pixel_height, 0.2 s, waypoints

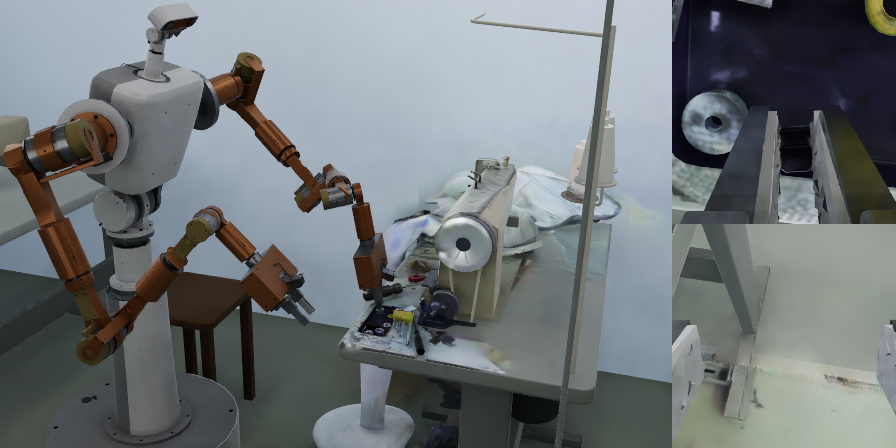R -64 733 1456, 68 72 -13, -18 -1 -98, 43. L 106 827 1712, 19 98 -4, -22 0 -97, 7. Camera 858, 0 34 94, 100 0 0

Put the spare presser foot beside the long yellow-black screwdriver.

R306314125500500500499 L382285062499500499493
